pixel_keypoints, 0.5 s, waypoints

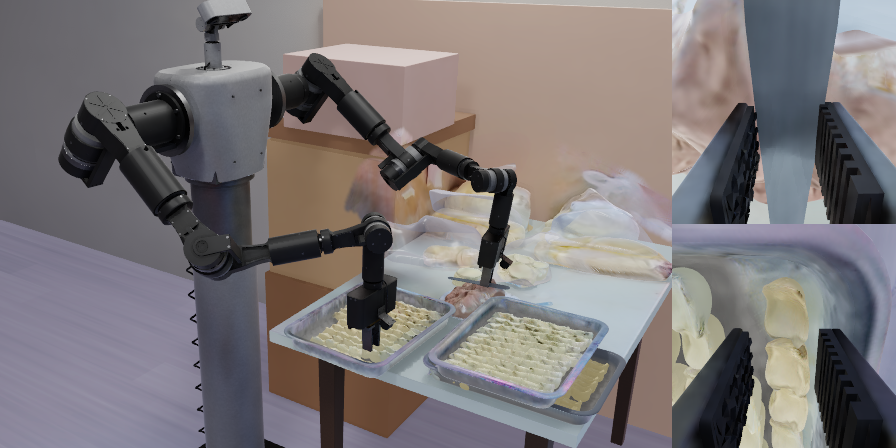R 80 269 1687, -1 94 34, -60 27 -75, 23. L 398 148 1969, -11 92 39, -41 31 -86, 21. Camera 912, 0 -94 -34

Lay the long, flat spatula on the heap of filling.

R536605500541670502528683498 L658522500646591495652577505
